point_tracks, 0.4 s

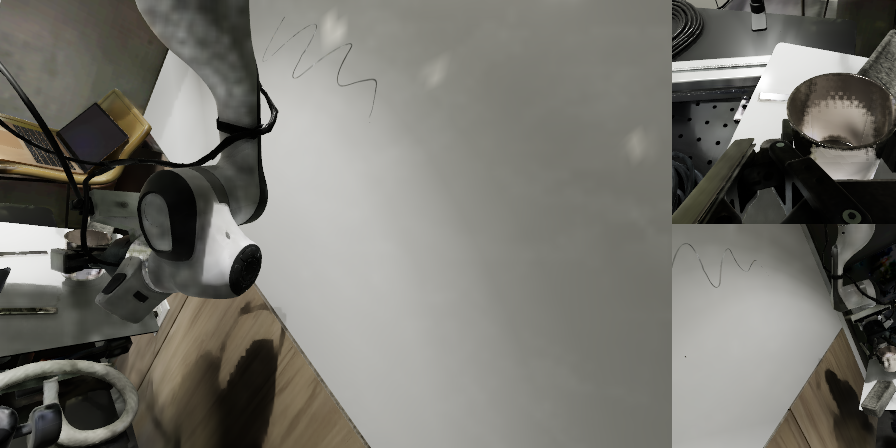R -441 50 471, -94 -3 33, 33 -3 94, 60. Camera 509, 54 -81 -25
0: (131.3, 257.9, 0.432)
1: (53.1, 255.9, 0.433)
2: (109.1, 250.0, 0.509)

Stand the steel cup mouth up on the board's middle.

0: (127.3, 273.6, 0.451)
1: (68.7, 257.0, 0.471)
2: (95.4, 254.3, 0.508)
